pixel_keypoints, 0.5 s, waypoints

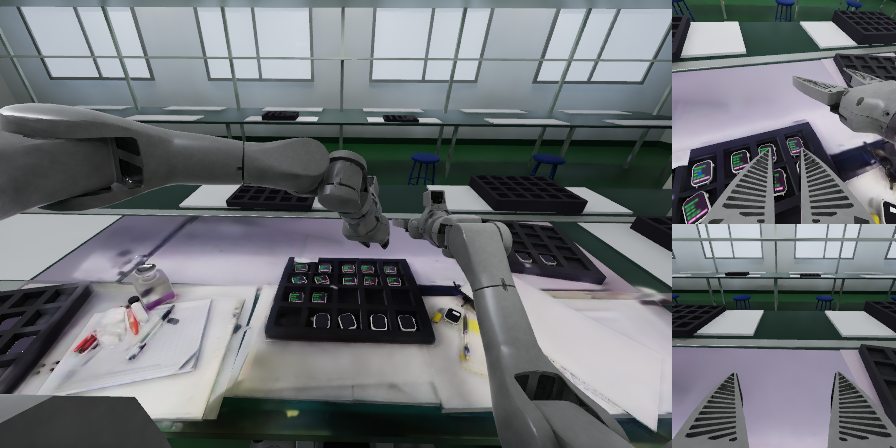R 251 -7 872, 1 -9 100, 100 0 -1, 119. L 108 53 732, 29 37 88, 94 7 -34, 34. Base. Camera 553, 1 -86 -51

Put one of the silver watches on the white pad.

L470535567473556579452562524 B500500500
